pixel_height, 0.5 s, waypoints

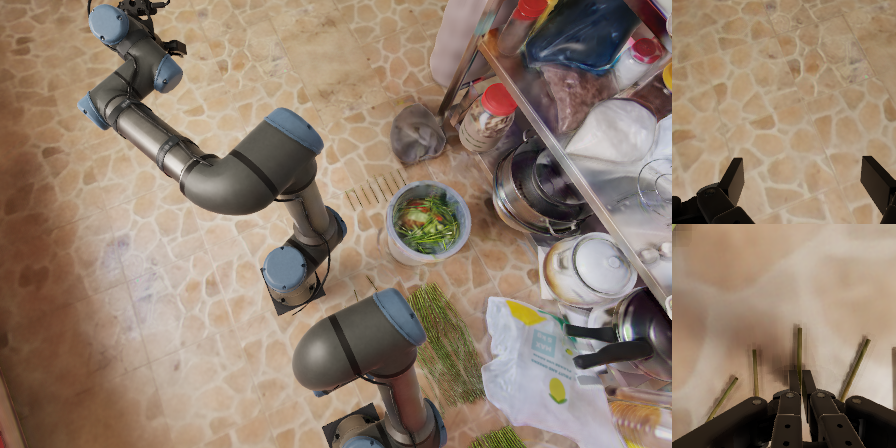R 54 1390 78, 0 100 0, -65 0 -76, 5. L -483 916 793, -4 87 50, 100 0 8, 87. Camera 1406, 0 95 30, 100 0 0

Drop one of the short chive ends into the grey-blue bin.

R364283139500500500499 L165055490500500500500
